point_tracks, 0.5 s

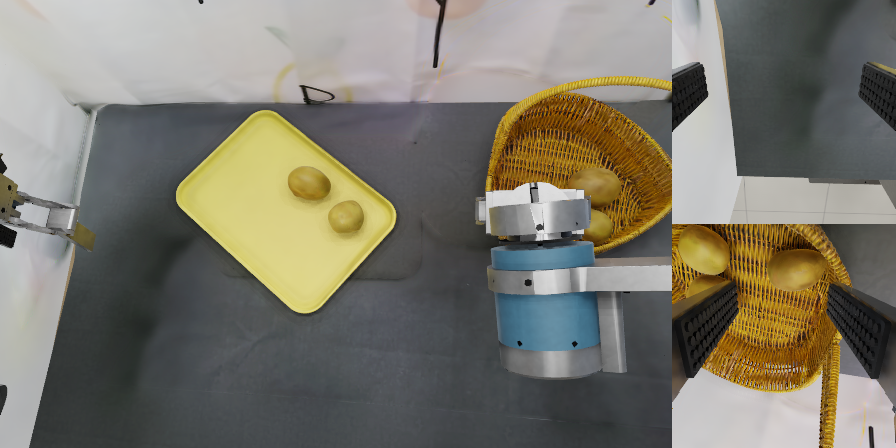R 244 -18 664, 33 -4 94, -94 0 33, 57. L -343 22 642, 8 33 94, 100 3 -9, 91. Camera 768, -9 -31 -95
0: (532.0, 211.1, 0.551)
1: (563.7, 209.3, 0.651)
2: (498.6, 209.8, 0.676)
10: (-15.7, 206.8, 0.529)
11: (97.4, 243.9, 0.637)
12: (10.6, 240.6, 0.647)

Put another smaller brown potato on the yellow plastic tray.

0: (595.3, 224.8, 0.547)
1: (628.4, 227.1, 0.639)
2: (559.8, 222.8, 0.671)
10: (-15.6, 206.8, 0.529)
11: (97.4, 244.0, 0.637)
12: (10.6, 240.7, 0.647)
